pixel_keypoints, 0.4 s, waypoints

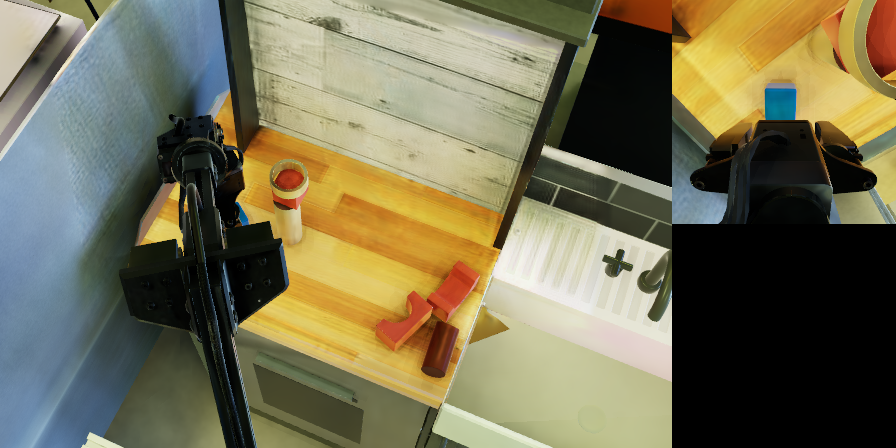R -136 -11 970, -1 46 89, 51 77 -39, 52. Camera 912, 0 -46 -89

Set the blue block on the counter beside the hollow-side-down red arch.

R376424538376468533403540533
